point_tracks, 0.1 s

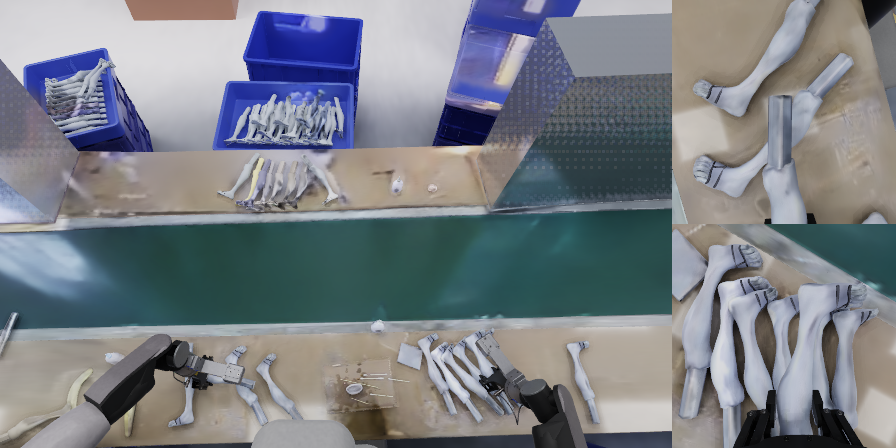R 430 423 1150, -7 16 99, 87 -47 14, 33. L -356 434 1165, 12 52 85, -21 85 -49, 32. Camera 1309, 1 -49 -87
0: (510.1, 384.3, 1.031)
1: (481.5, 379.3, 1.146)
2: (496.8, 369.6, 1.153)
10: (193.3, 367.2, 1.063)
11: (207.4, 385.9, 1.152)
12: (213.9, 367.1, 1.177)

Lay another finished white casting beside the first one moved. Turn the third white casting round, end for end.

0: (527.8, 382.0, 1.033)
1: (503.6, 373.8, 1.151)
2: (509.8, 370.7, 1.153)
10: (193.2, 374.2, 1.053)
11: (211.9, 383.7, 1.154)
12: (211.4, 376.4, 1.164)
